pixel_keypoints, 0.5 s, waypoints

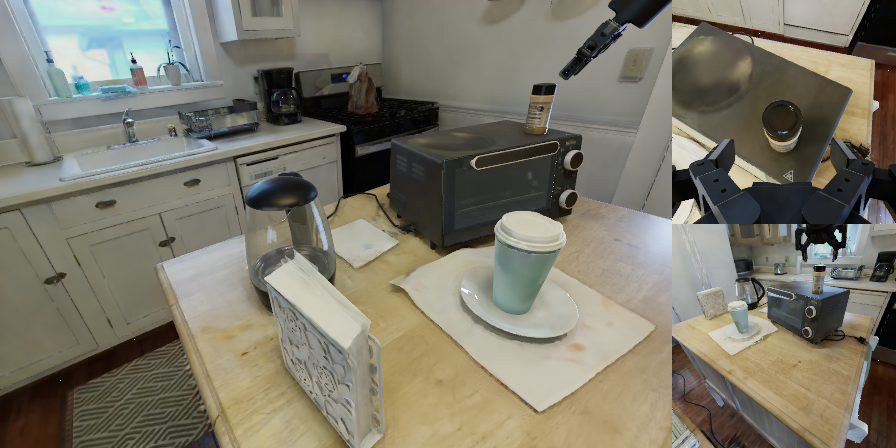R 470 -305 658, -38 57 73, 65 -39 65, 85. Camera 400, -6 -88 -47

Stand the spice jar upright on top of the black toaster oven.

done
